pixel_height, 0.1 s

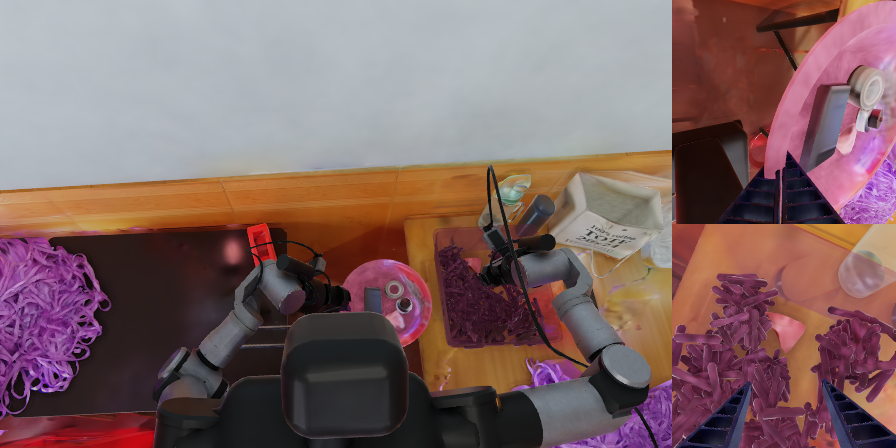R 412 1235 434, -13 92 37, 88 -6 46, 64. L 30 1249 329, 56 83 8, 82 -56 11, 4. Camera 1331, 0 91 42, 100 0 0

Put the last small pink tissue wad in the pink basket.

R490267095501497501501 L348309081500500500496
